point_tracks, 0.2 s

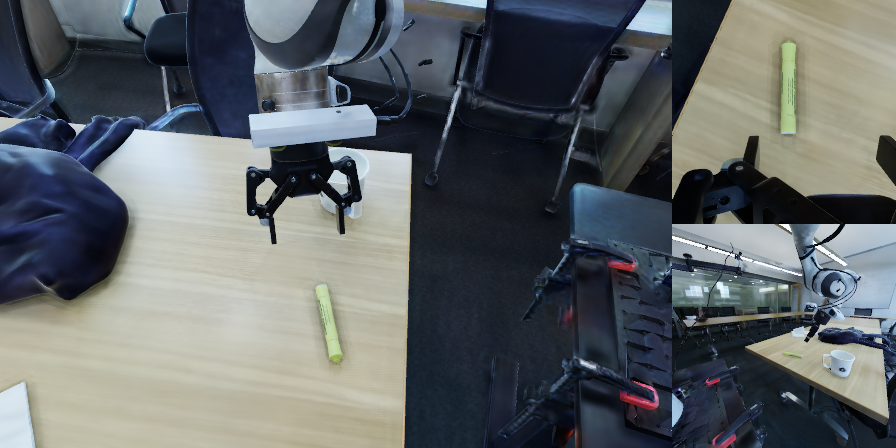R -38 20 582, 7 94 35, -98 14 -17, 89. Camera 564, 1 -66 -75
0: (299.4, 152.0, 0.540)
1: (346.8, 232.9, 0.591)
2: (268.5, 244.3, 0.573)

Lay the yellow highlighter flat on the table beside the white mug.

0: (307.8, 151.4, 0.538)
1: (357.0, 232.9, 0.584)
2: (278.5, 245.0, 0.570)
